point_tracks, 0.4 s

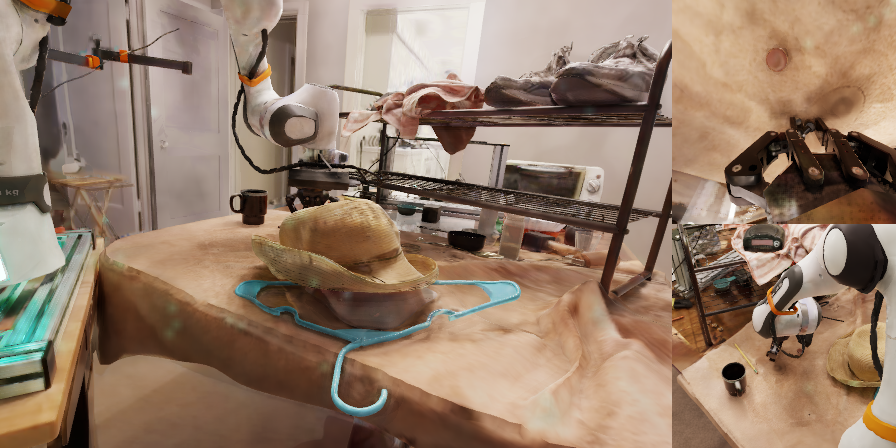R -65 12 925, -9 90 43, -100 -6 -7, 31. Camera 245, 7 -97 -23
0: (313.8, 184.8, 0.873)
1: (320.7, 229.3, 0.927)
2: (301.0, 228.1, 0.923)

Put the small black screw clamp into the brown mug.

0: (305.0, 148.4, 0.859)
1: (307.3, 196.8, 0.900)
2: (299.5, 195.8, 0.903)
